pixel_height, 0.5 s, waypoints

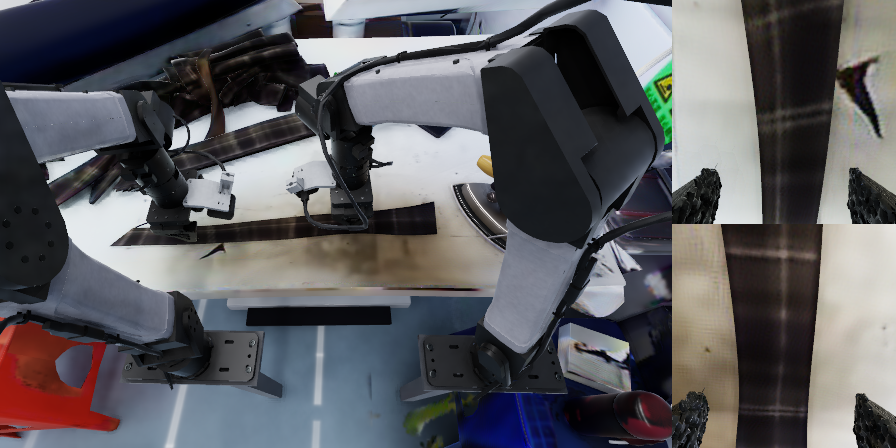R 17 510 338, 0 100 0, -6 0 100, 74. L -272 523 315, 0 100 0, 4 0 -100, 64. Camera 562, -1 86 51, 100 2 0

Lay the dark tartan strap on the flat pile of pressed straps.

R349222005500502500501 L200234007498499501501
